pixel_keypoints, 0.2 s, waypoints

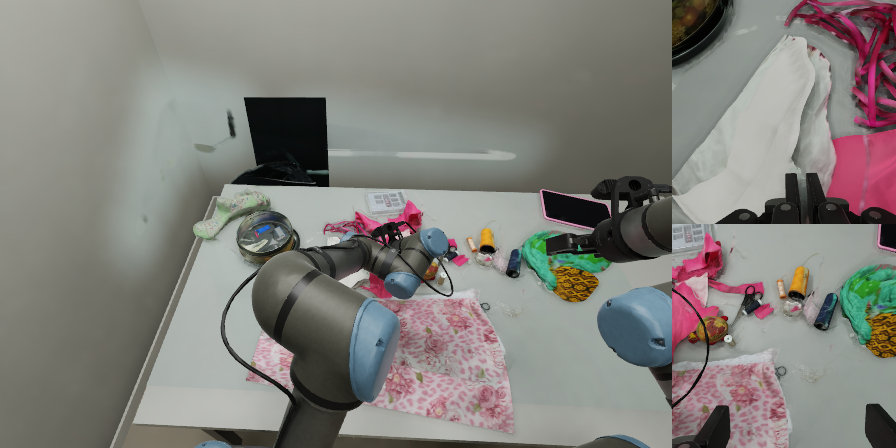R 471 56 677, 4 24 97, 100 4 -6, 88. L 95 126 1093, -49 25 84, 80 -26 54, 9. Camera 961, 0 -66 -75

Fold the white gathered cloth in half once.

L552551503532558500527561505
